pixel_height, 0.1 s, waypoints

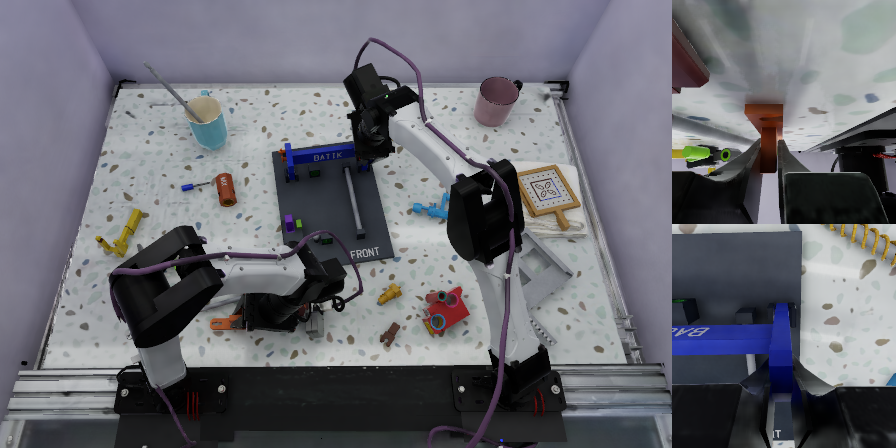R 68 867 636, -8 89 45, 99 1 16, 12. L -184 927 296, -45 90 -1, 3 0 -100, 11. Camera 949, 0 88 48, 100 0 0

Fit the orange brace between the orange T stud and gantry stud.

R367158081501500500488 L239318038501500500489
